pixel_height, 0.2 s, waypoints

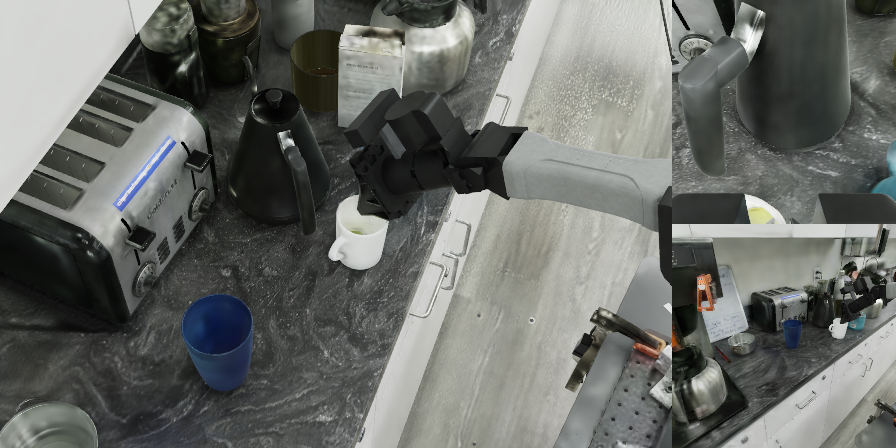R 54 1008 782, -66 66 37, 53 6 84, 10. Camera 1072, 1 80 60, 100 -1 0

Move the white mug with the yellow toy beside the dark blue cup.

R370196092500500499490
